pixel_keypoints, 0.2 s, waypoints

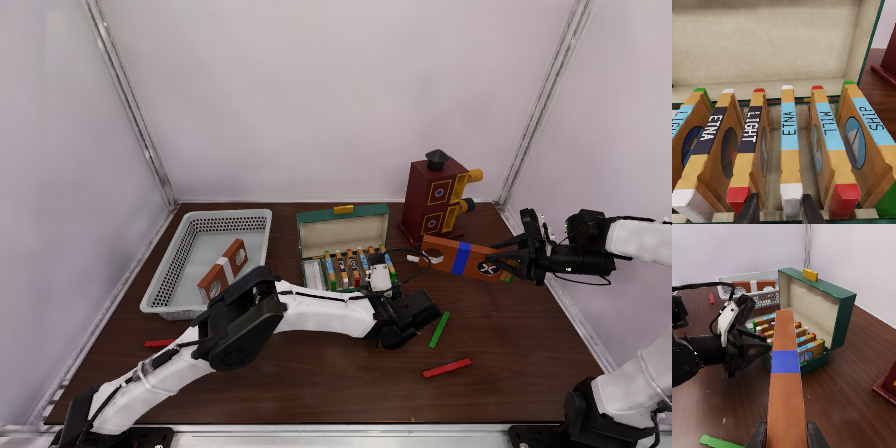R 326 63 665, -92 -3 39, 33 -59 73, 21. L 78 144 777, -18 -38 91, 98 -7 16, 26. Camera 659, 0 -77 -63

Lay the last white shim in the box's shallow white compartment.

R723551500655550512655540489 L539643411546590419523588431
